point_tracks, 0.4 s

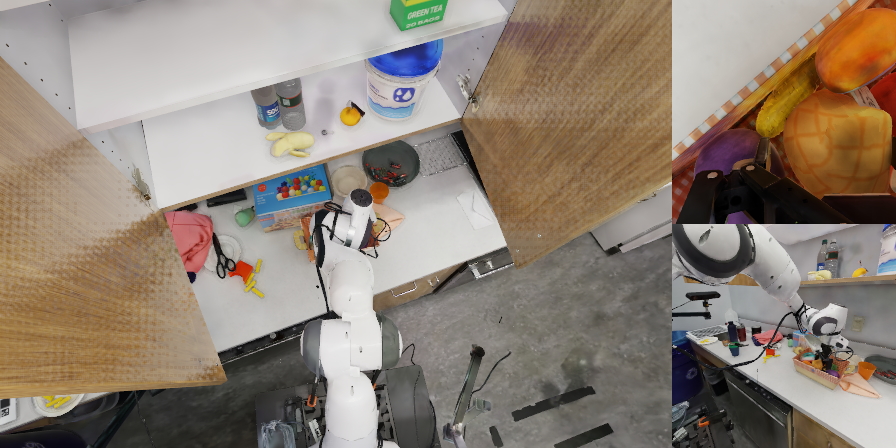R 19 55 1375, -17 39 90, -89 -45 3, 89. Camera 1356, 0 -39 -92
0: (346.9, 226.3, 1.267)
1: (353.6, 244.8, 1.374)
2: (328.3, 232.1, 1.377)

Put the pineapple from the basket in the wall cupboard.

0: (345.3, 227.6, 1.286)
1: (346.9, 242.5, 1.396)
2: (331.3, 234.4, 1.396)
